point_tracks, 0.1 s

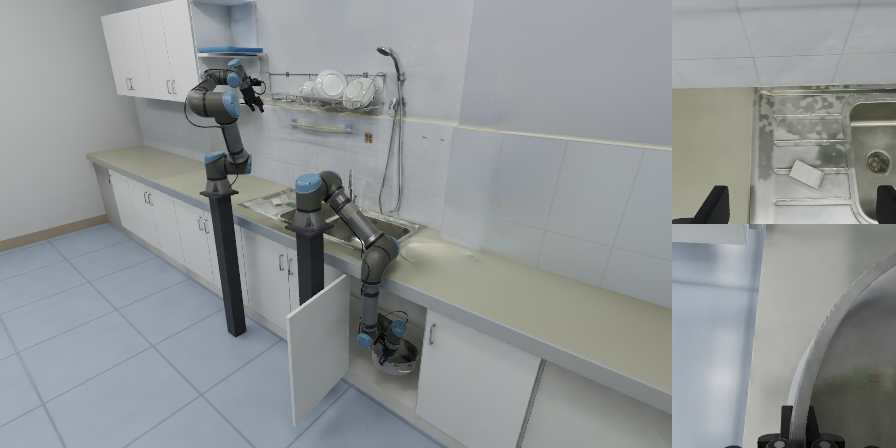R 250 746 1972, -20 77 60, 58 -40 71, 7. L -484 -701 2286, 32 66 68, 75 27 -61, 87. Camera 1600, 0 -92 -39
0: (388.8, 350.0, 1.900)
1: (381.1, 364.3, 1.962)
2: (383.6, 360.9, 1.982)
10: (249.3, 94.4, 2.205)
11: (263.9, 112.4, 2.253)
12: (253.3, 111.0, 2.319)

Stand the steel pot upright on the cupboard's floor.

0: (388.7, 350.2, 1.902)
1: (381.2, 364.3, 1.965)
2: (383.4, 361.2, 1.983)
10: (249.3, 94.3, 2.205)
11: (263.9, 112.4, 2.253)
12: (253.3, 111.0, 2.319)
